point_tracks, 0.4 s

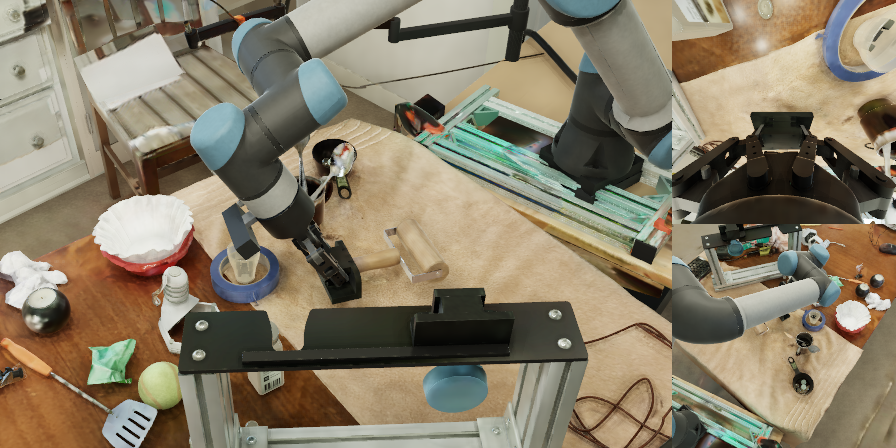R -6 59 1165, 49 61 63, -31 -55 78, 51. Camera 910, 0 -75 -67
0: (288.4, 213.7, 1.090)
1: (339.3, 278.5, 1.137)
2: (324.3, 250.0, 1.192)

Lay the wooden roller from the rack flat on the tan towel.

0: (293.5, 220.3, 1.106)
1: (337.9, 273.0, 1.175)
2: (332.9, 258.8, 1.197)
